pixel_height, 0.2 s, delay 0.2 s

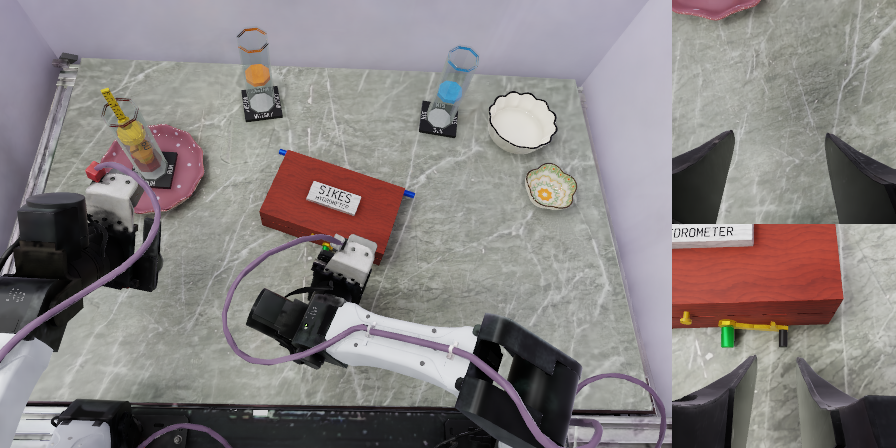R 53 780 254, 32 42 85, 93 1 -36, 29. L -268 696 244, 13 76 63, 98 0 -20, 69. Camera 851, 4 92 40, 100 -5 0

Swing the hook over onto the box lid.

R347271064499501498499 L135256155500500500501
